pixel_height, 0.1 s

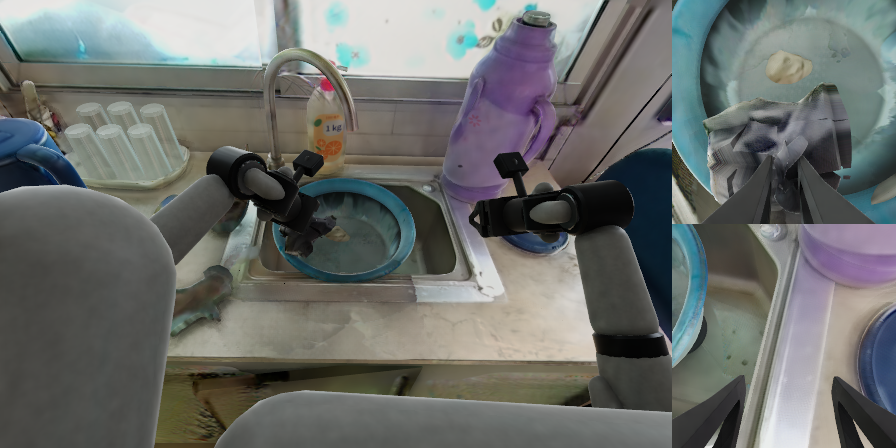R 312 460 469, -14 74 66, 98 1 20, 55. L -50 476 472, 30 83 47, 86 -1 -52, 16. Base. Camera 725, 2 72 70, 100 -3 0

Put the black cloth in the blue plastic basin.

R486218266500500500499 L324229218497503502484 B500500500
